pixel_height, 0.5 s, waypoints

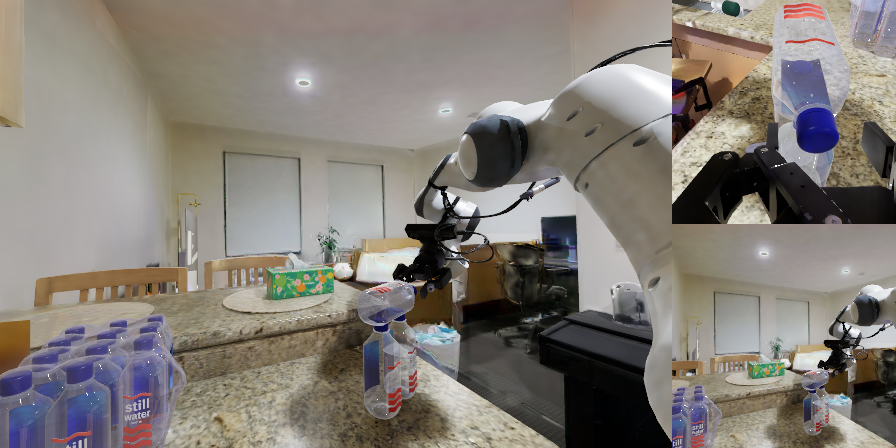R 172 155 642, -59 43 -68, -75 0 66, 63. Camera 364, 0 -1 100, 100 2 0

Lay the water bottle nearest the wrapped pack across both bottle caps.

R420268258499499501499
